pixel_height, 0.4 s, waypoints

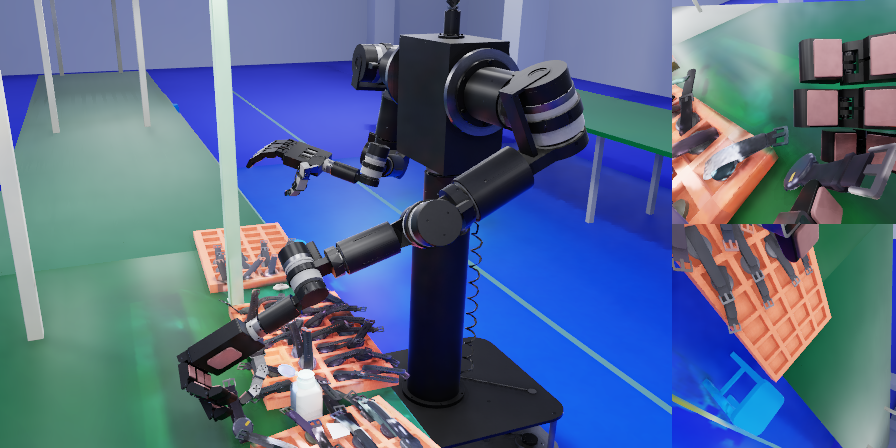R -177 676 2221, -86 38 -33, -36 0 93, 117, tips -37 84 167, 68 210 227, 65 238 202, 65 257 170. L -225 878 1240, 2 99 15, 72 -12 68, 7, tips -16 -100 157, -27 -127 145, -40 -120 101, -38 -138 75. Camera 945, 0 34 94, 100 0 0

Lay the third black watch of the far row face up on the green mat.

Rt500500500i500500500m500500500r500500500 L231413056501500501498t503499499i504500499m500501499r500501500
